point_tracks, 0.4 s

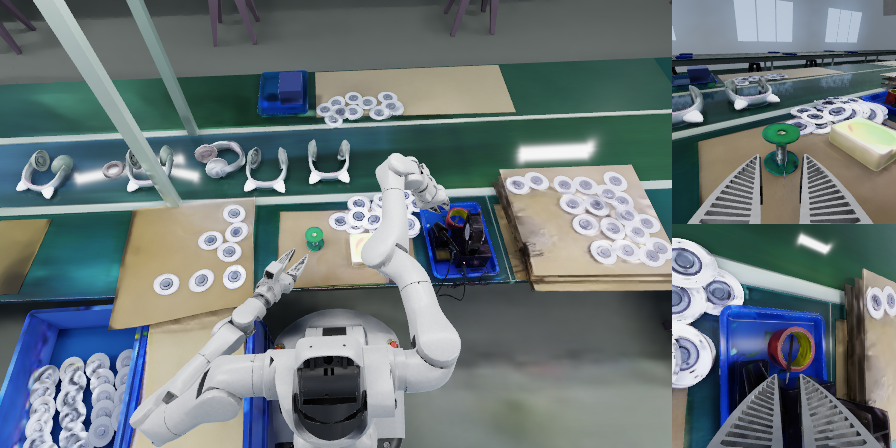R 389 -55 1498, 51 29 81, 85 -32 -42, 20. L -133 113 1485, 43 -54 72, 89 37 -26, 45. Camera 1414, -3 -53 -85
0: (432.1, 197.5, 1.401)
1: (437.6, 210.6, 1.506)
2: (448.2, 206.9, 1.489)
10: (281.5, 276.4, 1.398)
11: (306.9, 258.8, 1.476)
12: (291.3, 251.9, 1.493)

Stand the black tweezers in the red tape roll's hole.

done
